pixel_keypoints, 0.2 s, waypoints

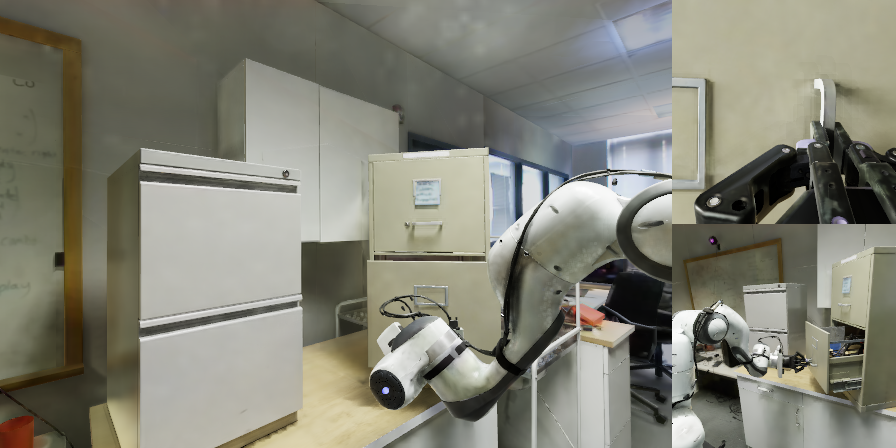R 257 313 859, 49 8 87, 0 100 -9, 11. Camera 525, -1 -100 1

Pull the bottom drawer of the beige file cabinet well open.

R586715394597686408598698409
